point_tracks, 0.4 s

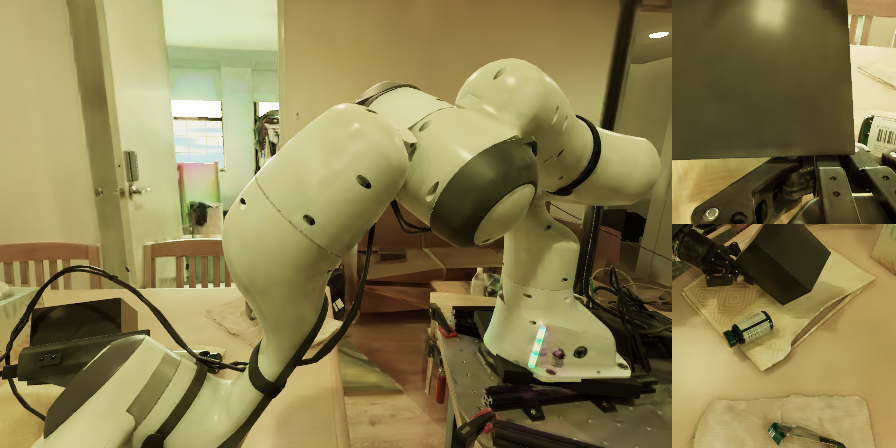R -359 246 585, -37 1 93, 93 -7 37, 3. Camera 460, 2 -98 -22
0: (109.8, 399.9, 0.474)
1: (119.4, 368.6, 0.581)
2: (135.1, 365.5, 0.590)

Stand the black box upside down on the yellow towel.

0: (112.0, 399.2, 0.475)
1: (122.3, 367.9, 0.583)
2: (135.7, 365.3, 0.591)
